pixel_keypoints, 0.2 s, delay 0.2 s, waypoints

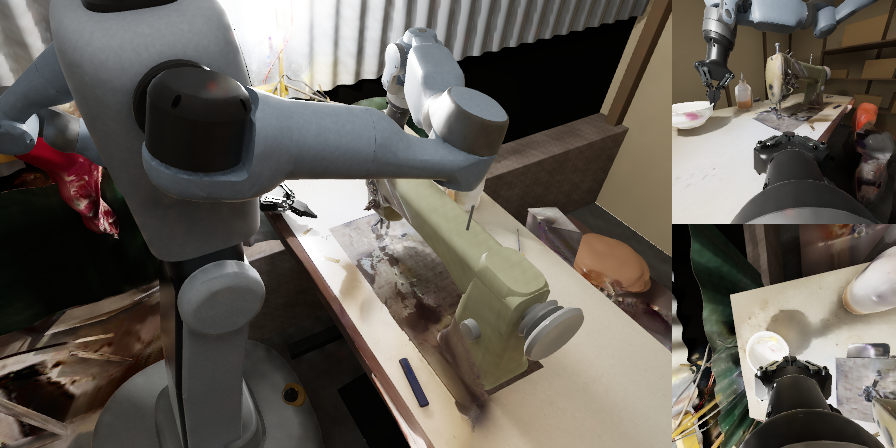R 109 -164 1202, -17 54 82, 35 81 -46, 3. L -49 -18 1098, 88 45 -11, -40 61 -68, 0. Camera 754, 0 -74 -67

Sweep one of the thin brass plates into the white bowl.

R551346485535395486538403489 L431451499476492500480484500
